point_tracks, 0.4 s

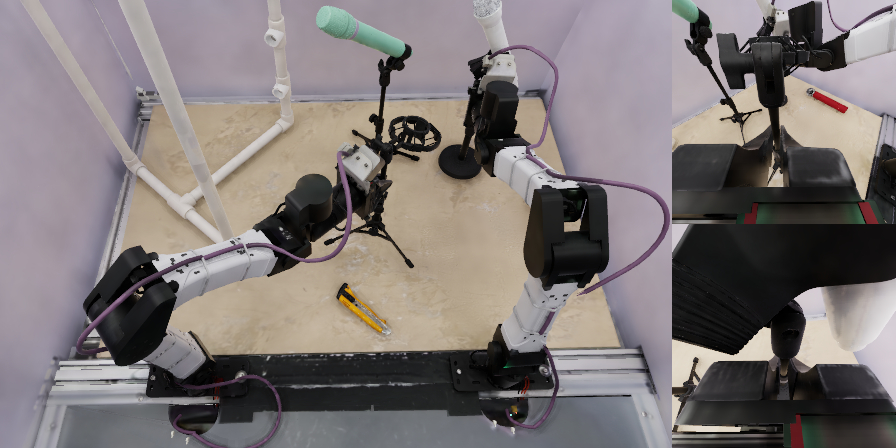R 320 -272 1034, 12 -69 71, 99 9 -8, 10. L 91 -82 855, 75 -55 37, 66 65 -38, 9. Camera 964, 0 -48 -88
0: (483.0, 133.1, 0.948)
1: (470.3, 103.7, 1.035)
2: (483.7, 104.6, 1.033)
10: (336.9, 215.2, 0.811)
11: (390.2, 185.0, 0.849)
12: (379.1, 175.4, 0.860)

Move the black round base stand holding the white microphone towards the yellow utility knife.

0: (501.9, 100.6, 0.868)
1: (489.1, 72.1, 0.954)
2: (498.8, 72.7, 0.953)
10: (398.2, 211.8, 0.813)
11: (448.4, 182.0, 0.852)
12: (440.6, 175.2, 0.859)
